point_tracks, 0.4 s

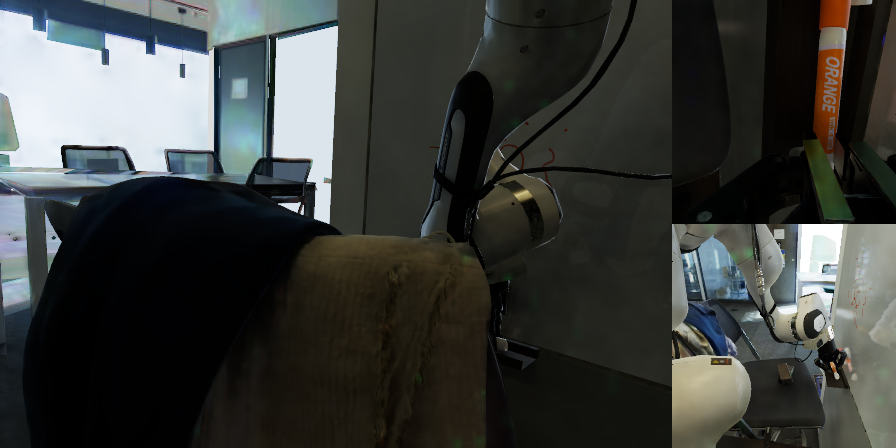R 270 198 794, 24 88 41, 60 -47 65, 16. Camera 439, 5 -99 -15
0: (484.6, 281.3, 0.745)
1: (488.2, 345.5, 0.782)
2: (496.1, 332.3, 0.806)

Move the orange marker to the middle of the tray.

0: (484.9, 282.0, 0.745)
1: (488.8, 343.7, 0.787)
2: (493.3, 336.3, 0.800)
